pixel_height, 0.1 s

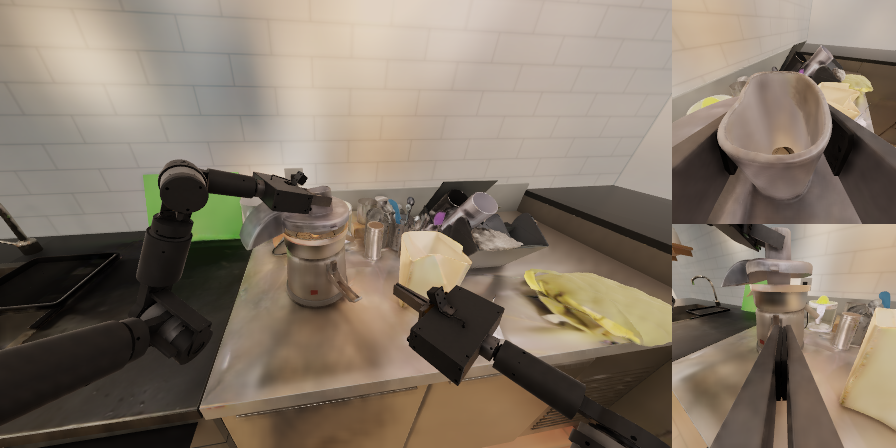R 138 345 335, -62 9 78, 78 -1 62, 0. L -37 216 536, 78 34 53, 56 0 -83, 44. Base. Head 11 28. Camera 544, 0 48 88, 100 -1 0

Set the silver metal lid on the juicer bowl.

R400291200 L321201320500500500456
